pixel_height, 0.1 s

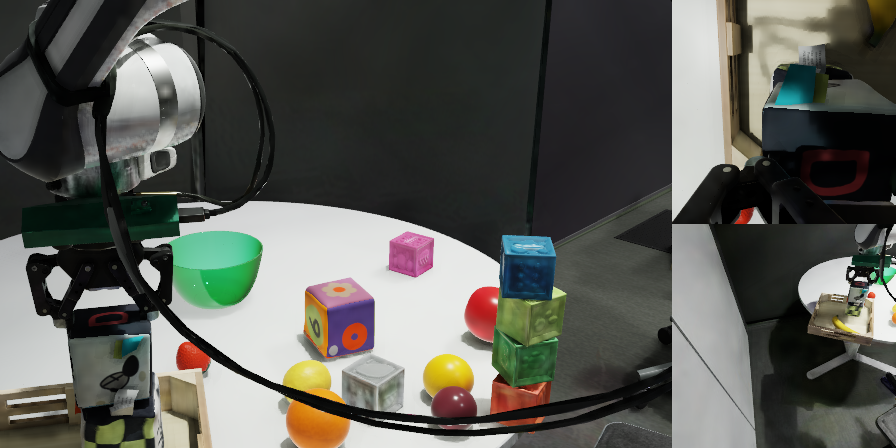R -236 425 776, 0 100 -1, -98 0 -22, 69. Camera 568, 0 36 93, 100 0 0

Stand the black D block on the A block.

R112341143501500500460
